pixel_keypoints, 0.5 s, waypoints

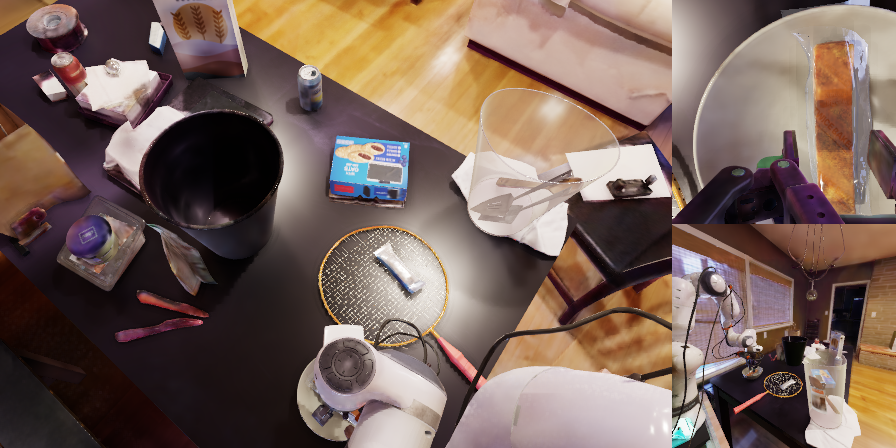R 15 329 831, 0 46 89, -68 65 -33, 45. Camera 959, 0 -46 -89

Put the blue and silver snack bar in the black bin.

R538694486540682493517718496
